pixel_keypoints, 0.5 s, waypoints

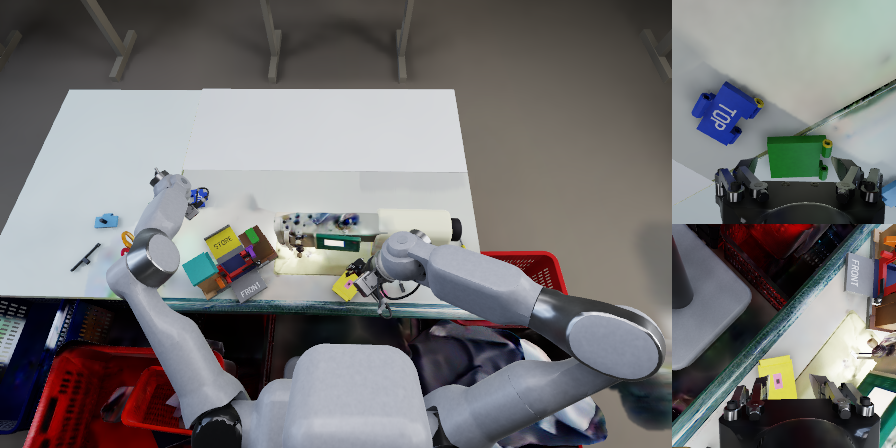R 47 162 990, -31 33 89, -65 -76 6, 45. L -590 -75 1286, -43 6 90, -63 70 -35, 82. Camera 1171, -2 -44 -90

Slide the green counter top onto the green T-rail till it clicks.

R534574500525603500508572500 L333459522319480517343449519
